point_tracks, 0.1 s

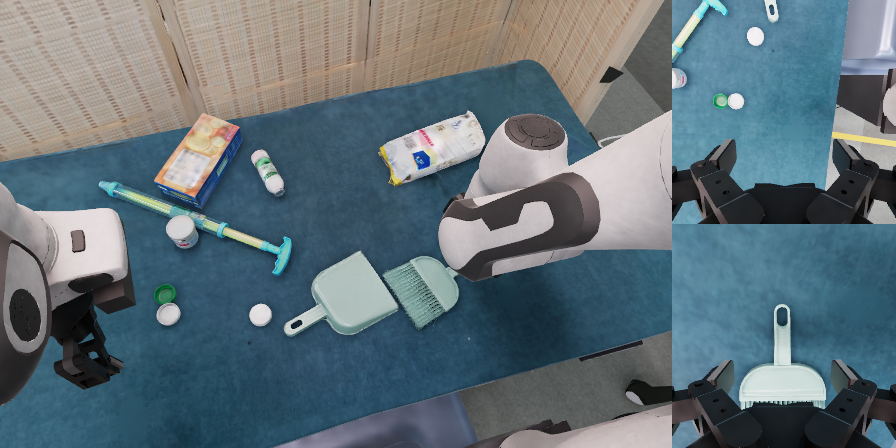R 237 49 844, 0 49 87, 49 76 -43, 85. L -262 121 541, 2 48 88, 33 82 -46, 85. Camera 840, 0 -49 -87
0: (486.5, 217.9, 0.739)
1: (450.7, 229.0, 0.866)
2: (486.6, 274.8, 0.822)
10: (50.1, 292.5, 0.436)
11: (113.4, 373.5, 0.517)
12: (103.2, 288.9, 0.565)

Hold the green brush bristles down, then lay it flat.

0: (486.6, 217.7, 0.739)
1: (451.4, 229.7, 0.865)
2: (485.9, 273.8, 0.822)
